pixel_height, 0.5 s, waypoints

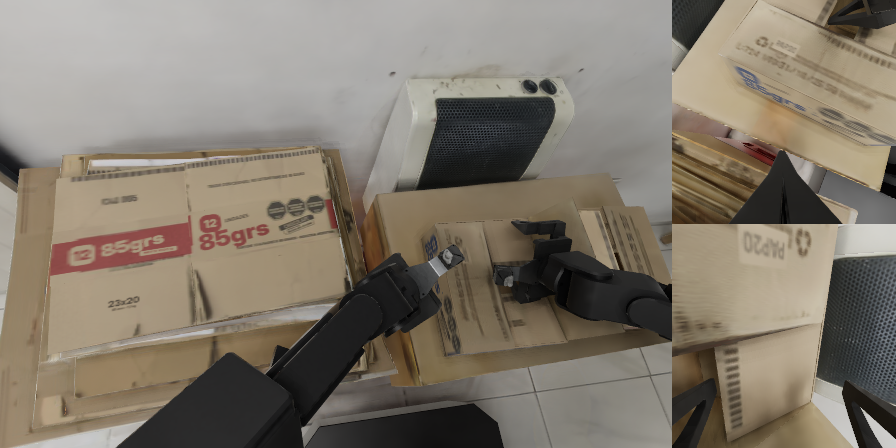R 409 630 233, -15 75 64, -9 -66 75, 99. L 202 601 154, 54 76 36, 55 0 -84, 0. Camera 733, 10 92 39, 99 -11 0

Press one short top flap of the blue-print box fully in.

R523242116502501500501 L416284132500500500500
